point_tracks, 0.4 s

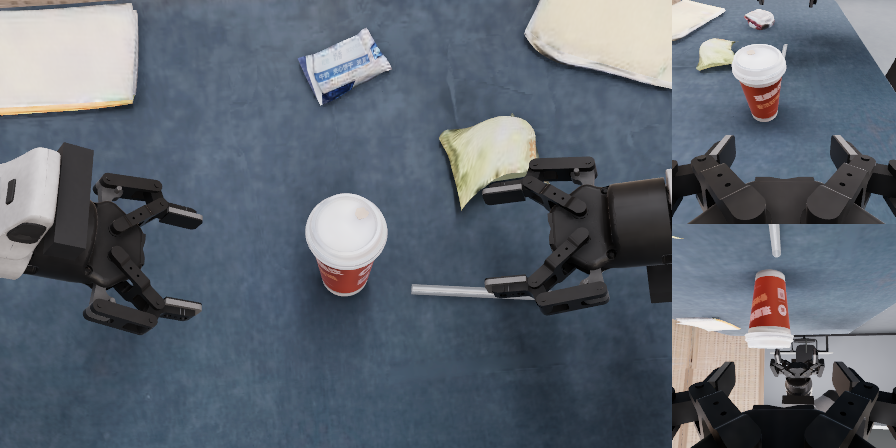R 145 15 758, -93 12 36, -6 89 -45, 85. L -137 39 778, 81 22 55, 7 89 -45, 85. Camera 842, 0 -45 -89
0: (627.9, 224.8, 0.715)
1: (490.7, 190.8, 0.782)
2: (493.5, 292.1, 0.734)
10: (68.7, 238.1, 0.712)
11: (191.7, 315.9, 0.755)
12: (193.3, 215.7, 0.802)

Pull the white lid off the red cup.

0: (582.3, 235.0, 0.776)
1: (455.9, 186.5, 0.818)
2: (454.3, 282.7, 0.770)
10: (103.7, 241.6, 0.778)
11: (225.1, 304.1, 0.802)
12: (224.1, 210.2, 0.849)
